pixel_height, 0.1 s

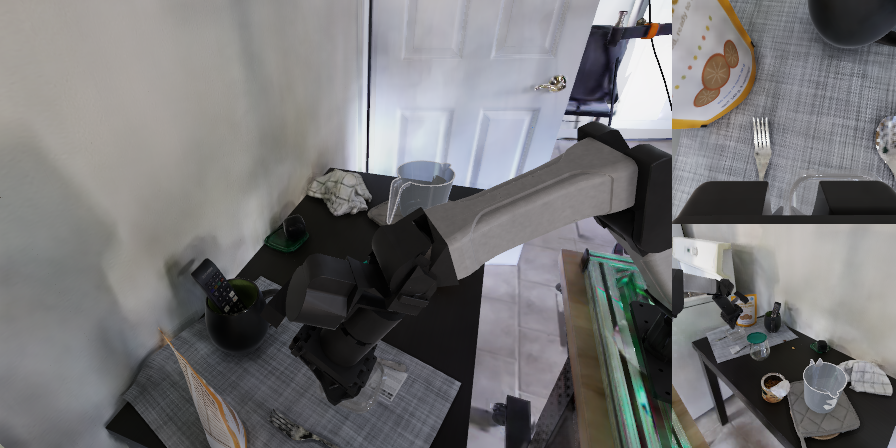R -15 488 292, -48 87 10, 40 12 91, 5. Camera 558, -2 57 82, 100 3 0

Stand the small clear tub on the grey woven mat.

R339408045501499498495
